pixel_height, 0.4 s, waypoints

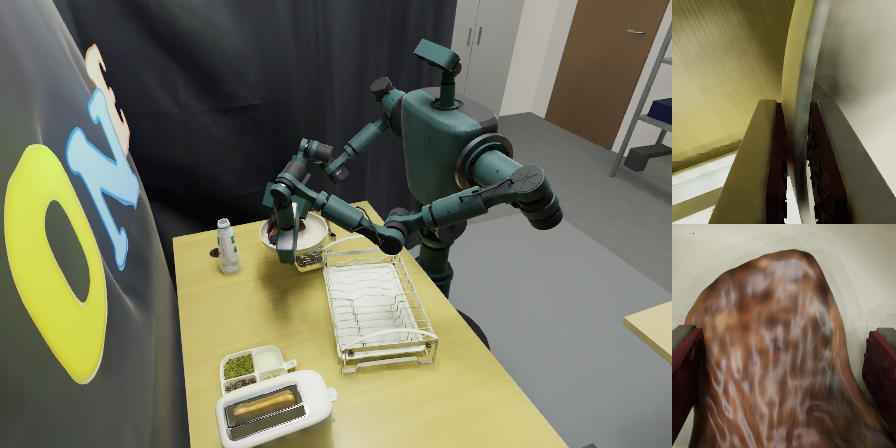R -184 779 1093, -30 80 -53, -85 3 52, 48. L -128 779 993, 2 93 37, 3 -37 93, 6. Camera 962, 0 56 83, 100 0 0

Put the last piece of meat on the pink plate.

R277224209500500500457 L292252183500500500494
